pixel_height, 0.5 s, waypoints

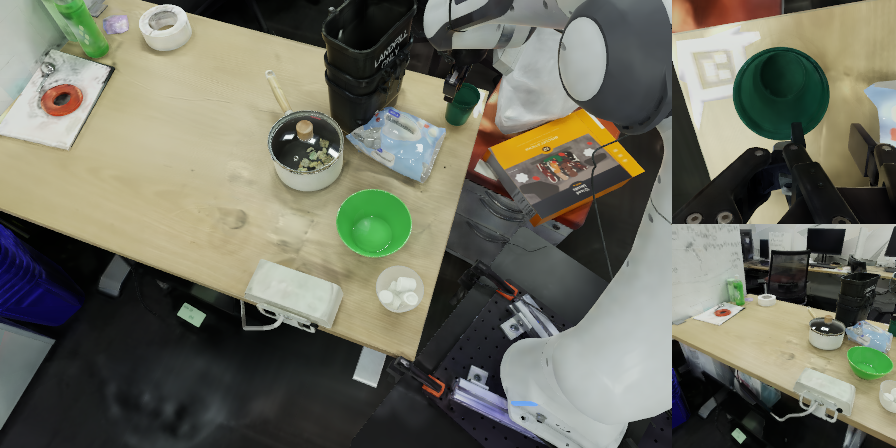R 264 754 711, -1 100 1, -50 0 -87, 39. Camera 865, 0 90 44, 100 1 0

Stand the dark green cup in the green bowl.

R460104090507499494499
